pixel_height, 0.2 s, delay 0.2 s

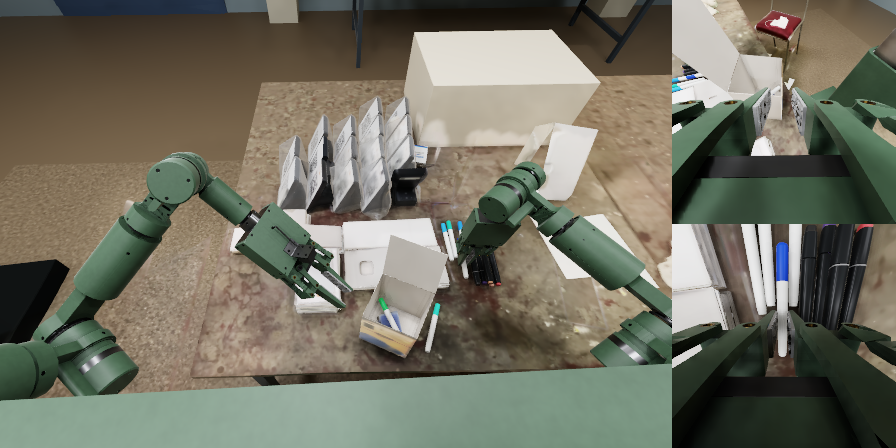R 343 762 432, 0 100 7, 100 0 -8, 11. L 3 578 252, 68 67 -30, -39 -1 -92, 26. Base. Head -2 54. Camera 789, -1 81 59, 100 1 0

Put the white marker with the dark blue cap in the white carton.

R467256047500500500493 L340294211500500500501
